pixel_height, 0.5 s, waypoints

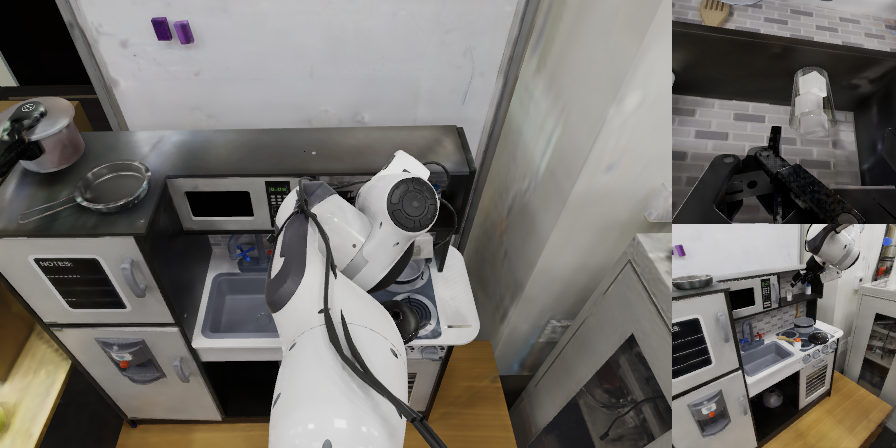R 47 638 654, -13 69 71, -98 1 -19, 75. Camera 940, -1 73 68, 100 1 0

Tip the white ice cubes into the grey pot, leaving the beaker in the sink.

R364204300499501500501
